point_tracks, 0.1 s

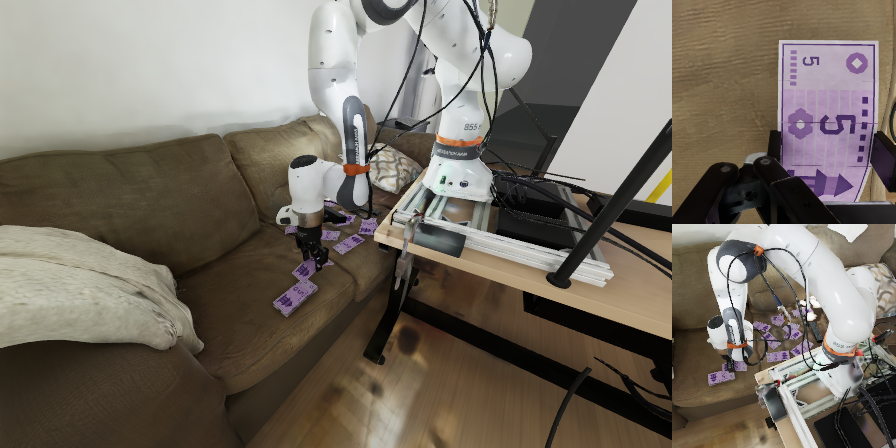R -77 130 752, 1 84 55, 68 40 -62, 62. Camera 779, 0 -83 -56
0: (310.1, 233.8, 0.687)
1: (305.2, 257.4, 0.778)
2: (320.6, 270.0, 0.727)

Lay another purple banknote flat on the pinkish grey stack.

0: (292.3, 252.4, 0.653)
1: (292.2, 278.2, 0.731)
2: (301.3, 284.8, 0.708)
